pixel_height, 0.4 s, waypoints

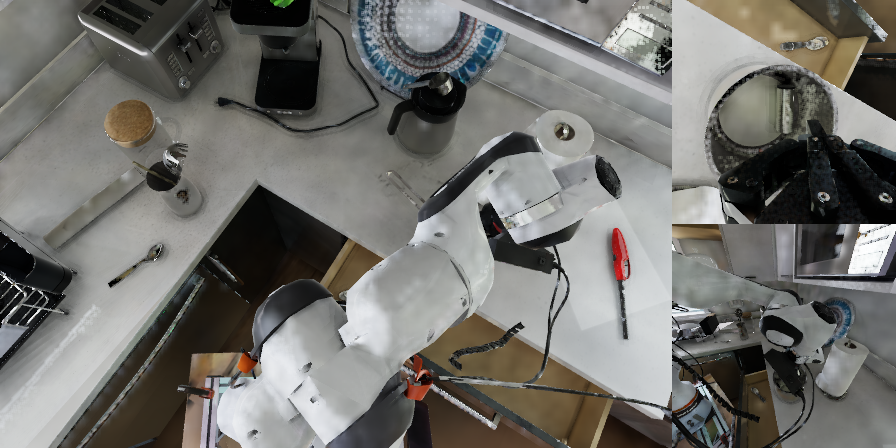R 266 862 284, -41 91 3, -91 -41 10, 0. Camera 1015, 0 94 34, 100 0 0

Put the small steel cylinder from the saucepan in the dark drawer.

R453232126501498500540
